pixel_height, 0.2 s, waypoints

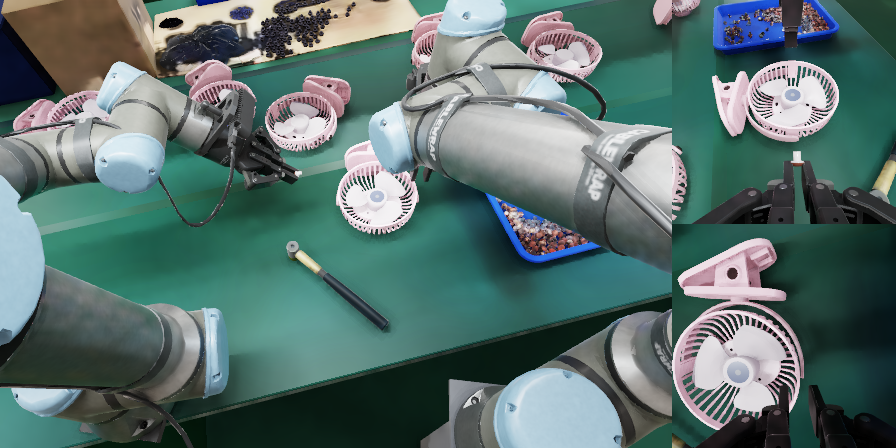R 115 616 484, -10 99 0, 99 10 1, 20. L -126 602 481, 70 71 1, 1 1 -100, 10. Camera 738, -6 85 52, 100 7 0

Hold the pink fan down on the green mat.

R417185089500501500501 L290175136500500500490
